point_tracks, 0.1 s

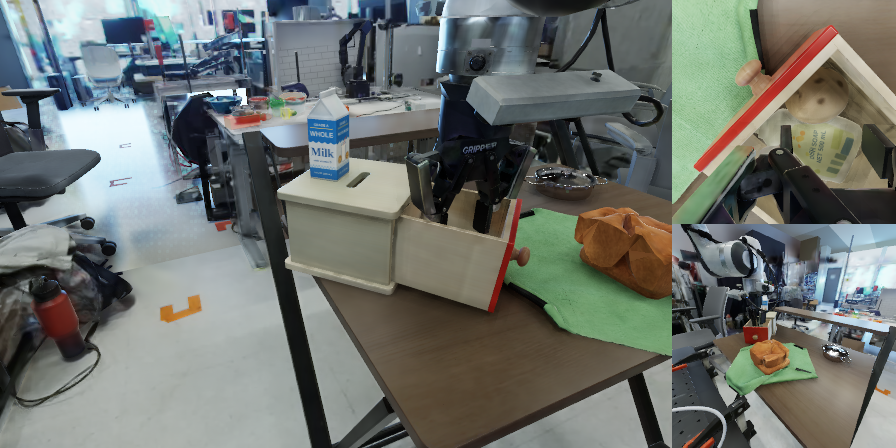R 143 6 447, 2 89 46, -95 16 -27, 55. Camera 284, -2 -89 -46
0: (475.2, 124.7, 0.392)
1: (487.5, 223.7, 0.458)
2: (431.3, 234.7, 0.437)

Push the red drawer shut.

0: (476.7, 122.3, 0.390)
1: (488.9, 222.2, 0.456)
2: (432.6, 233.2, 0.435)
